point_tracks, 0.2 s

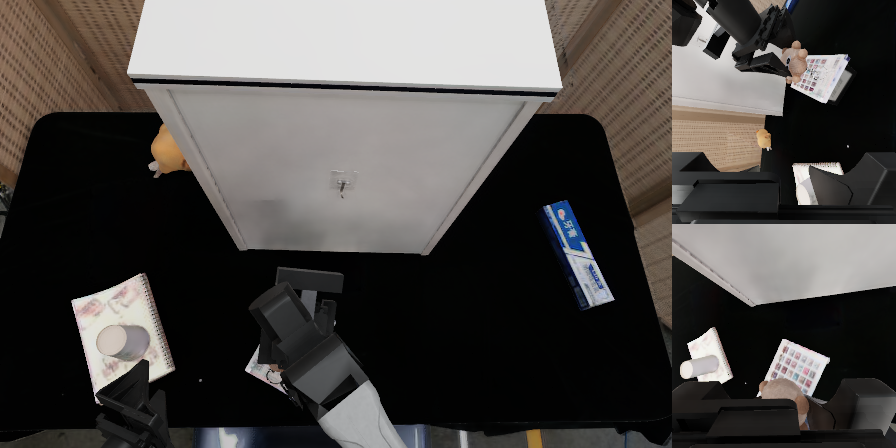R -77 202 711, -22 -3 97, 97 12 23, 56. L -280 237 652, 39 -57 73, 7 80 59, 74. Camera 906, 3 -36 -93
0: (299.2, 375.0, 0.594)
1: (265.6, 346.4, 0.703)
2: (311.5, 349.0, 0.720)
10: (84.1, 459.4, 0.564)
11: (158.7, 400.3, 0.679)
12: (138.4, 363.2, 0.624)

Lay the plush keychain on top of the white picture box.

0: (291.6, 375.7, 0.589)
1: (259.9, 346.3, 0.698)
2: (304.4, 349.0, 0.714)
10: (84.1, 459.4, 0.564)
11: (158.8, 400.3, 0.679)
12: (138.5, 363.2, 0.624)
